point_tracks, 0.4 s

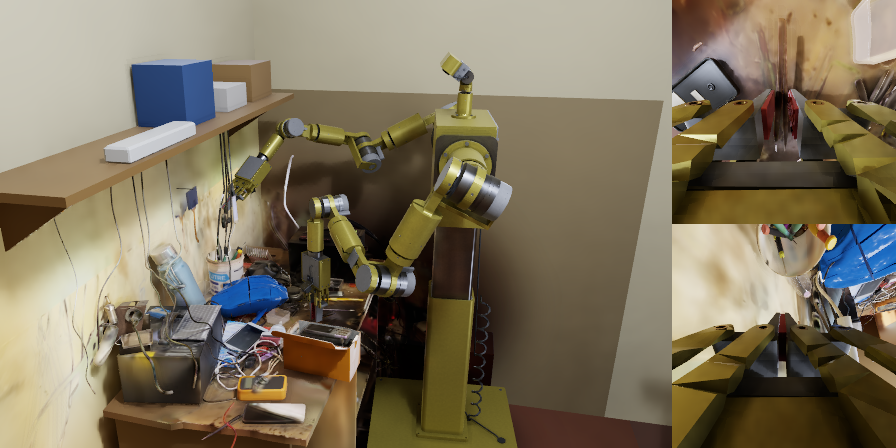R -369 -59 1998, -54 79 -28, 72 26 -64, 0. L -61 281 1819, 0 94 34, -64 -26 73, 14. Camera 928, 0 -94 -34
0: (247.5, 179.0, 2.032)
1: (225.0, 205.7, 2.004)
2: (228.6, 207.2, 1.992)
10: (315.9, 279.7, 1.778)
11: (312.8, 313.1, 1.831)
12: (319.7, 317.3, 1.806)

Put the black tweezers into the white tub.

0: (247.5, 179.0, 2.032)
1: (225.0, 205.7, 2.005)
2: (228.6, 207.2, 1.992)
10: (315.8, 273.0, 1.771)
11: (313.1, 306.9, 1.823)
12: (319.2, 310.6, 1.801)
